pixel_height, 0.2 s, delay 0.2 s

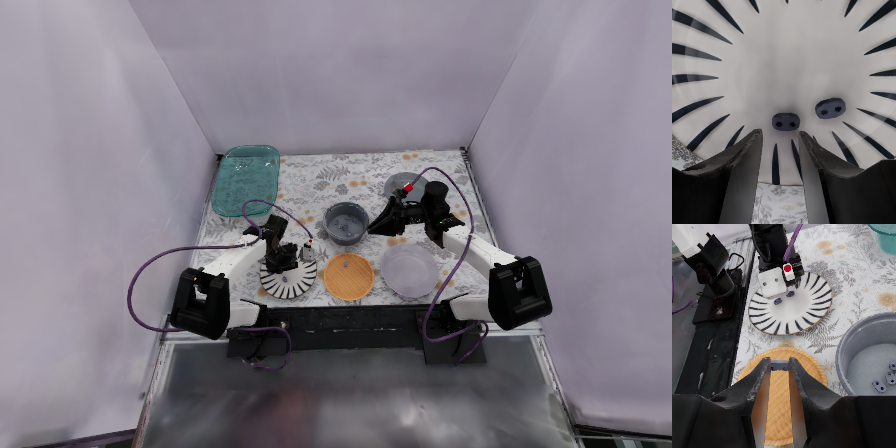R 89 714 413, -100 7 -6, -4 27 96, 15. L -215 906 365, 20 98 6, 14 3 -99, 29. Camera 941, -2 86 51, 100 2 0

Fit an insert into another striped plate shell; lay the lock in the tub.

R371227227500500500485 L281270025493498502499
